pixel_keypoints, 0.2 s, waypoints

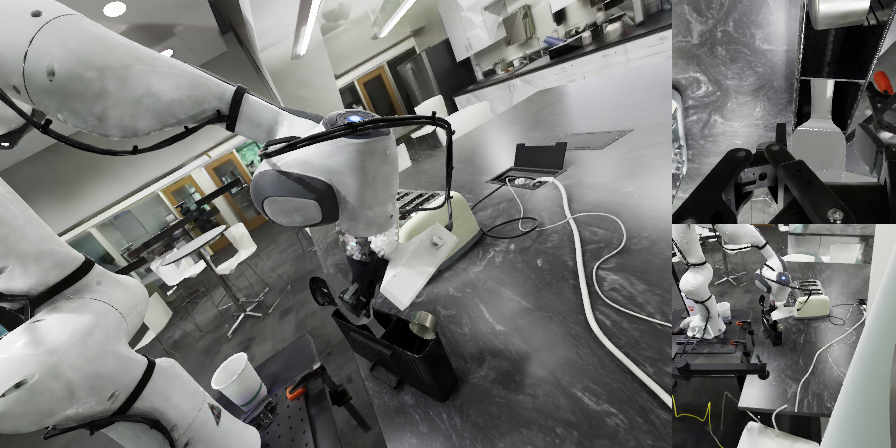R 73 143 520, 16 73 67, -67 58 -47, 56. Camera 473, -48 -83 -30

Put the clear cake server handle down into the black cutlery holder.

R516501409544550437503610402
